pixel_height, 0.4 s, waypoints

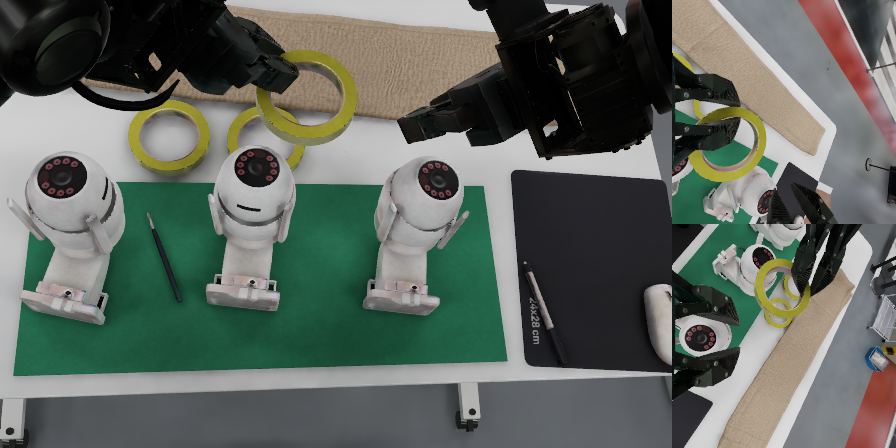R 179 602 357, -25 89 38, 83 0 56, 34. L 29 617 417, 52 76 40, 61 0 -79, 16. Camera 851, 13 93 35, 99 -14 0

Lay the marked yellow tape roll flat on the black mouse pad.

R355066262505493503501 L282063234500500500484
